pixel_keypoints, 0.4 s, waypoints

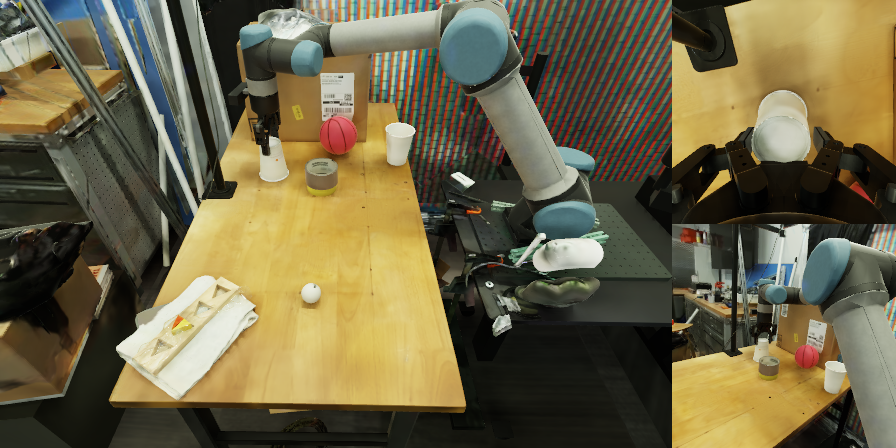R -185 -225 1054, 1 75 66, 21 -65 73, 66. Camera 627, 0 -75 -66

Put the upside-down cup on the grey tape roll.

R430325504430397504440374504
